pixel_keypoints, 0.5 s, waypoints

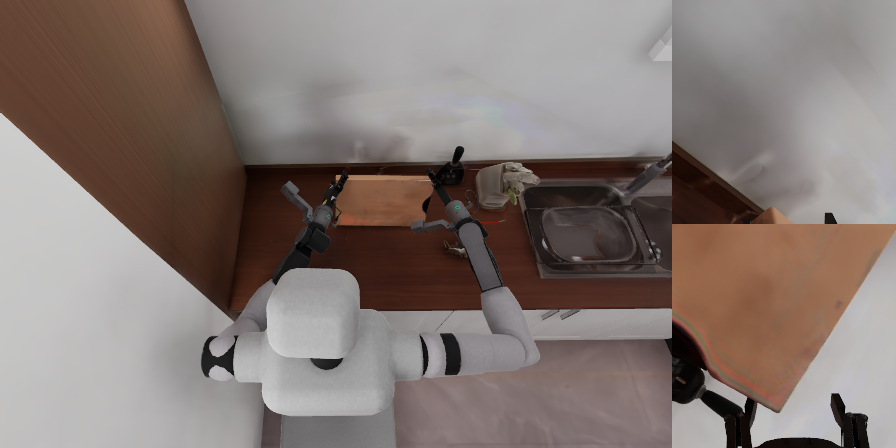R 326 -151 1230, -24 -72 65, -53 -47 -71, 70. L 8 -149 1238, 31 -76 57, 54 -35 -76, 70. Camera 1255, -2 -49 -87

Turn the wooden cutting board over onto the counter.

R611502467597475471588453468 L495506458515457464500476466
